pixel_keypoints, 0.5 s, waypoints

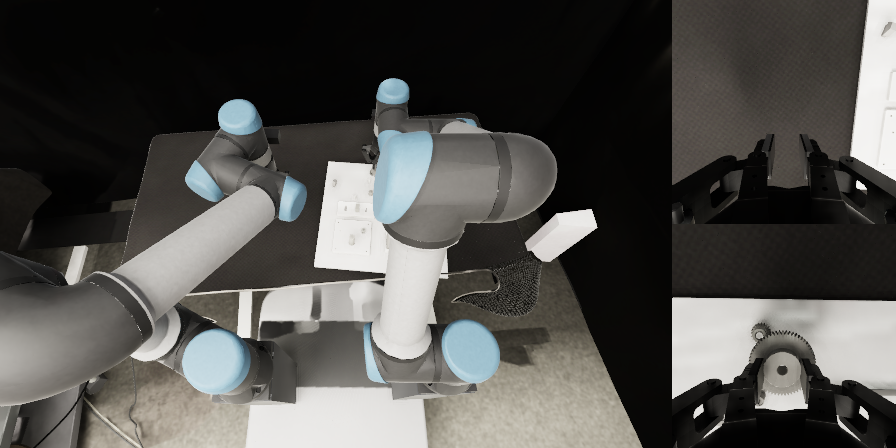R 144 -181 1081, 2 47 88, 100 7 -7, 31. L -179 -91 925, 2 40 92, 100 4 -4, 23. Camera 949, -2 -47 -88

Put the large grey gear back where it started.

R588380534578418530584418532 L423412500441450500426449500
